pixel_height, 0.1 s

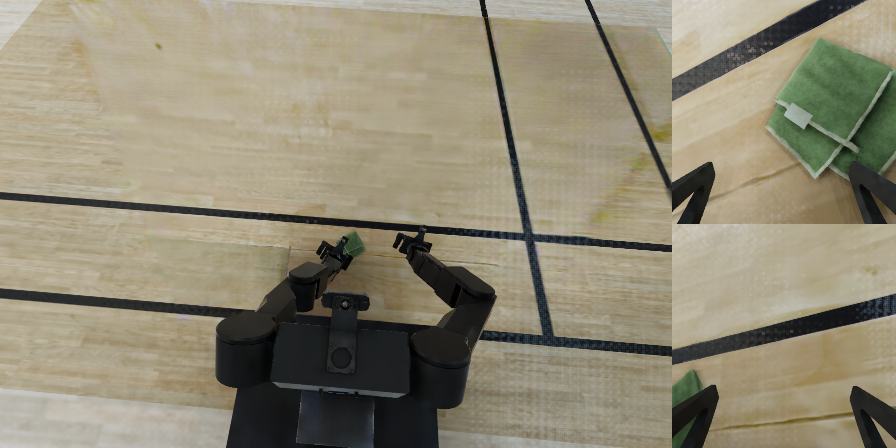R 319 1321 660, 0 63 77, 94 26 -21, 99. L 19 1424 656, 11 70 70, 87 27 -41, 99. Camera 1459, 1 88 48, 100 -1 0

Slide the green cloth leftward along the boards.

R409239138500500500501 L336250036500498500501
